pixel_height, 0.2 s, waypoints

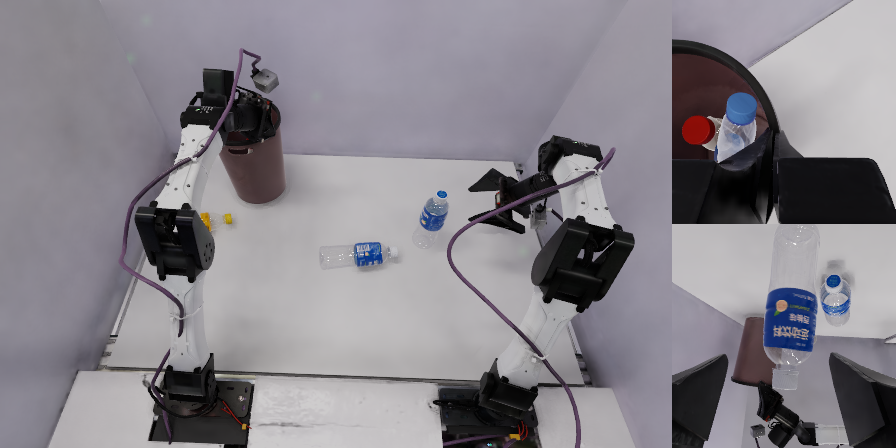R 353 688 540, -48 86 18, -18 11 -98, 85. L -156 614 718, 53 50 68, 79 -1 -61, 5. Camera 874, 1 82 57, 100 -1 0

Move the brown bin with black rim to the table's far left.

L270131252503499501495
